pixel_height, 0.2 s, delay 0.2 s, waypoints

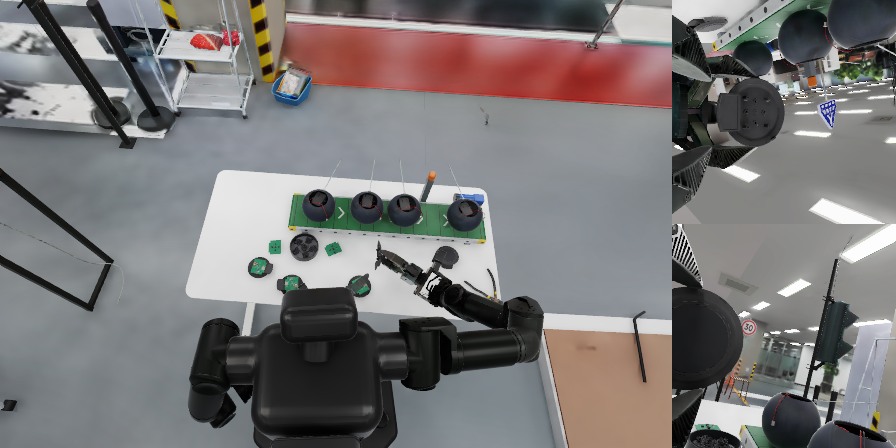R 148 1173 541, -84 -16 52, 0 96 28, 89. L 120 1194 460, 74 -16 65, 1 -97 -26, 61. Camera 1395, 1 88 48, 100 -1 0

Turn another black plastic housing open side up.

R376251223500500500490 L369275201500500500499
